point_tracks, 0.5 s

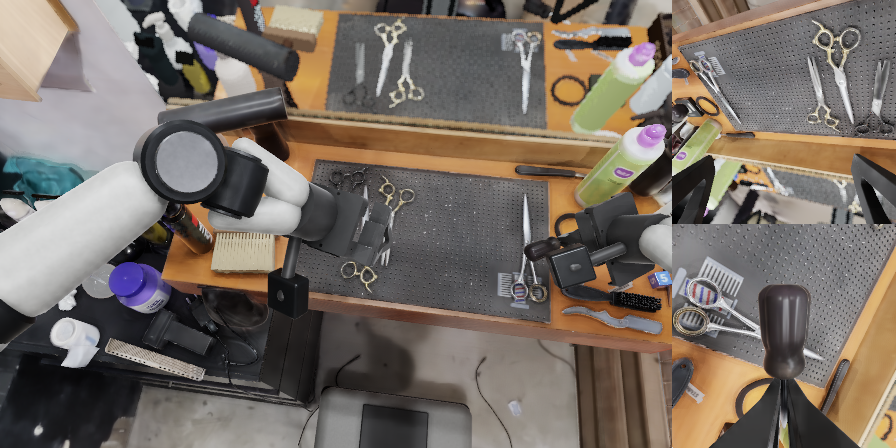R 324 21 630, -28 4 96, -35 -94 -6, 4. L 22 9 554, 50 20 84, -80 -25 54, 89. Camera 726, -7 -39 -92
0: (648.2, 238.9, 0.515)
1: (569.9, 247.3, 0.631)
2: (564.5, 231.4, 0.629)
10: (298.4, 208.3, 0.453)
11: (319.4, 220.2, 0.583)
12: (392.7, 243.2, 0.524)

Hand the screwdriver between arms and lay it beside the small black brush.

0: (669.5, 237.0, 0.536)
1: (601.3, 258.8, 0.650)
2: (598.5, 245.1, 0.654)
10: (297.6, 208.3, 0.452)
11: (317.5, 219.3, 0.583)
12: (391.7, 242.1, 0.525)
